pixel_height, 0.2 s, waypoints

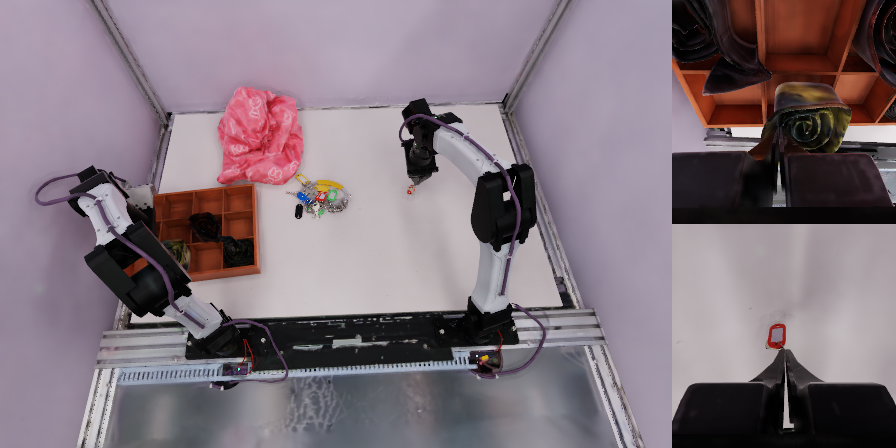R 221 863 594, 3 96 29, 100 -6 7, 3. L -449 842 369, 2 99 11, 98 -4 18, 2. Camera 947, 0 89 47, 100 0 0

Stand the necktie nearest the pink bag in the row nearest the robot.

R418180084495474485497 L156252089506501505498
